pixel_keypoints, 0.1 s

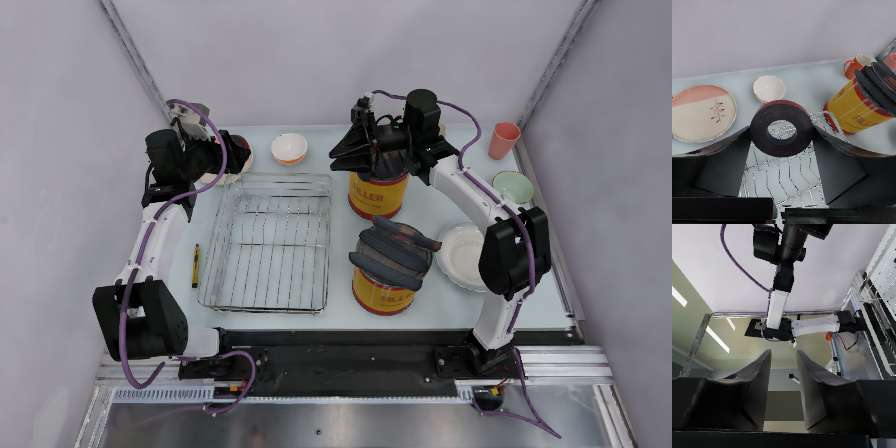R -1 -131 745, -99 14 -6, 3 54 84, 31. L -245 -178 884, 40 -65 65, 91 18 -38, 71. Camera 953, -2 -52 -86

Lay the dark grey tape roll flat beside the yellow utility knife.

R558391500499389504500413497 L357426511399394534372392520
